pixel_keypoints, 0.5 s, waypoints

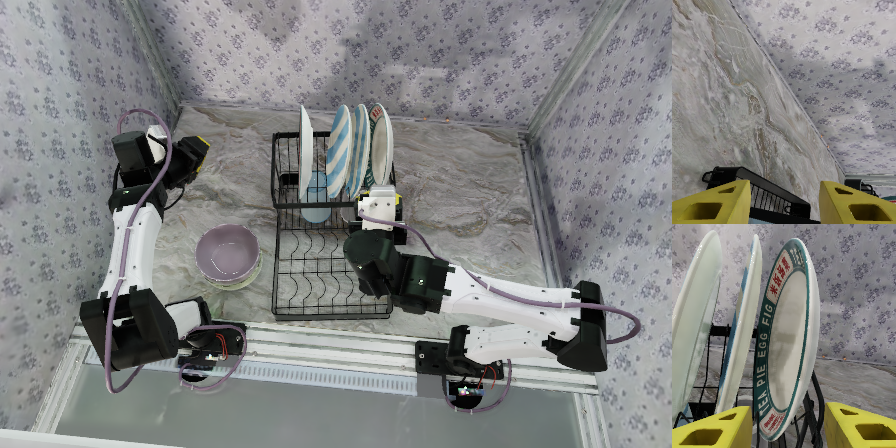R 82 -52 734, 9 -83 56, 99 1 -15, 30. L -303 -165 881, 38 -52 76, 51 -57 -64, 27. Camera 947, 1 -49 -87

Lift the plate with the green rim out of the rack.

R536495546538421544565428537 L332449425378377365378416425
